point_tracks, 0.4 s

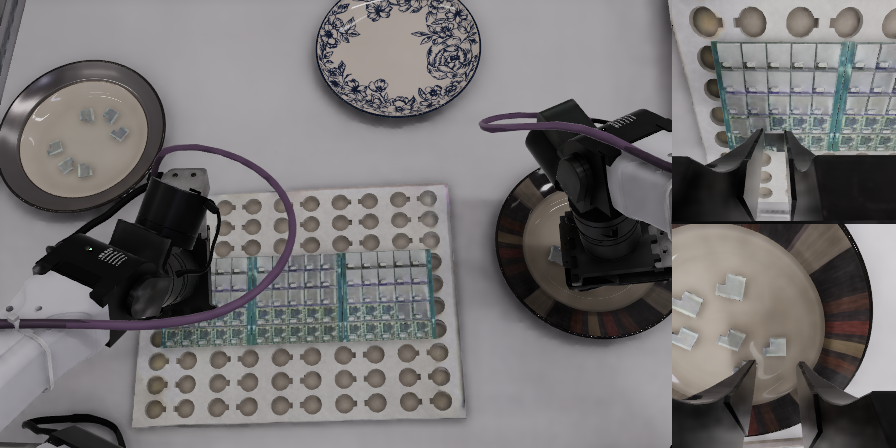R 284 52 827, 41 38 83, -3 91 -41, 34. L -161 88 835, 6 1 100, 100 -5 -6, 16. Camera 854, -8 -36 -93
0: (570.6, 229.6, 0.728)
1: (583.8, 247.4, 0.838)
2: (588.8, 292.4, 0.816)
10: (164.8, 312.4, 0.716)
11: (211.1, 300.1, 0.834)
12: (179.8, 301.3, 0.836)

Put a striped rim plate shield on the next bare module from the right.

0: (571.7, 234.6, 0.739)
1: (584.2, 250.0, 0.850)
2: (589.8, 294.8, 0.828)
10: (171.1, 317.5, 0.731)
11: (214.5, 304.8, 0.850)
12: (187.5, 305.9, 0.852)
